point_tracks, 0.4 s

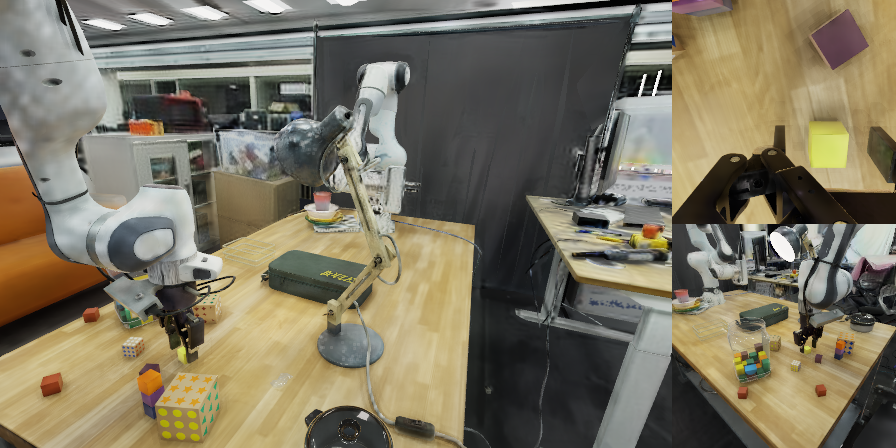R -318 263 688, -3 96 27, -79 -19 58, 62. Camera 490, 2 -95 -30
0: (177.4, 298.8, 0.655)
1: (194.0, 359.1, 0.664)
2: (173.1, 343.0, 0.712)

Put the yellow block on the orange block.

0: (179.0, 301.1, 0.659)
1: (196.7, 360.1, 0.671)
2: (175.7, 344.2, 0.717)
